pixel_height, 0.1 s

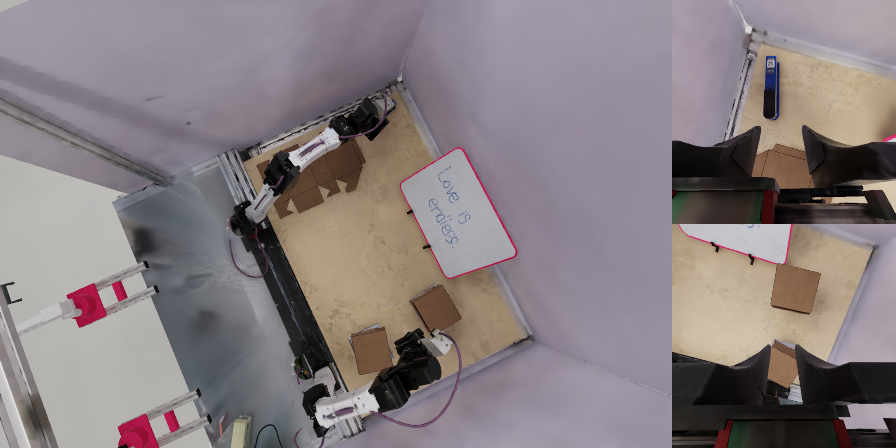R 239 1157 -244, 47 77 43, 67 0 -74, 39. L 137 1374 510, 54 70 47, 65 1 -76, 68. Camera 1490, 0 100 9, 100 0 0

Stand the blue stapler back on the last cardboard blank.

R415339333500500500501 L372119110500500500500
